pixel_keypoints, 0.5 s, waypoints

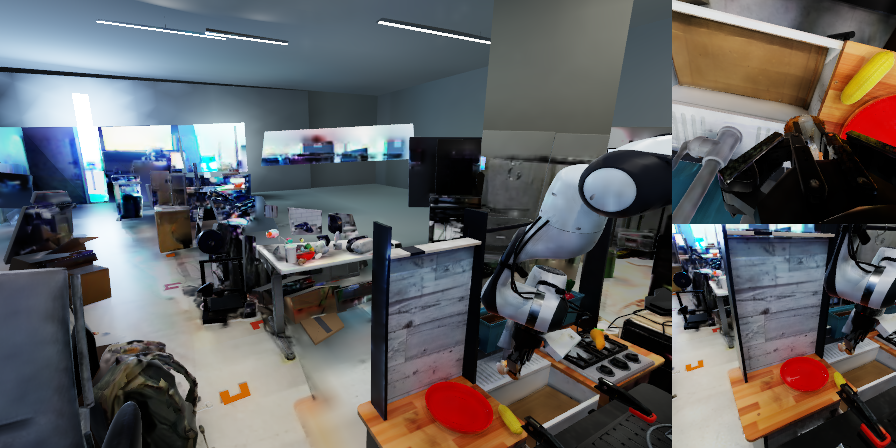R 526 435 950, -8 93 37, -80 16 -58, 21. Camera 841, 0 -97 -23

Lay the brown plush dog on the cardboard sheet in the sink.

R721660522713710505711714518
